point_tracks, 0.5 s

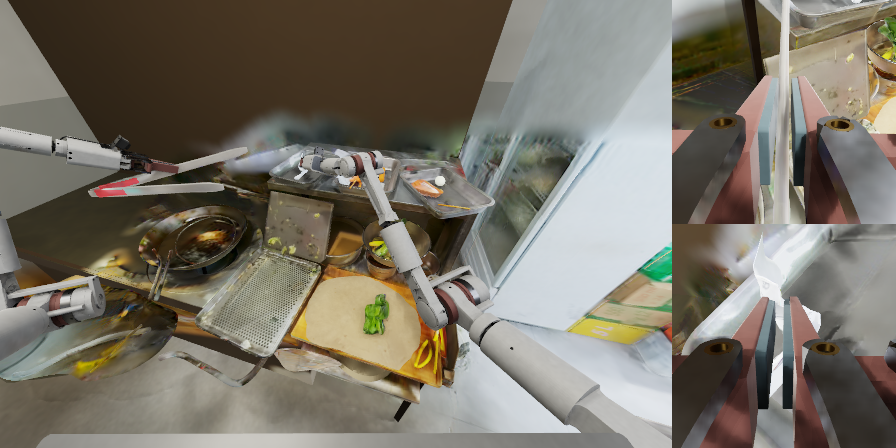R -106 -205 791, -42 -25 87, 88 14 46, 4. L -463 -157 641, 62 2 78, 69 45 -56, 7. Base. Head 0 38. Camera 787, 0 -78 -62
0: (317.3, 165.5, 0.686)
1: (302.0, 163.8, 0.785)
2: (308.5, 165.6, 0.796)
10: (111.3, 157.4, 0.547)
11: (172.2, 169.5, 0.633)
12: (169.5, 166.5, 0.649)
base: (0.000, 0.000, 0.000)
head: (0.000, 0.663)

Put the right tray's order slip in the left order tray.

0: (314.1, 169.0, 0.714)
1: (300.4, 168.0, 0.815)
2: (305.7, 169.2, 0.824)
10: (111.2, 157.3, 0.547)
11: (171.8, 169.1, 0.635)
12: (169.8, 166.8, 0.646)
head: (0.000, 0.660)
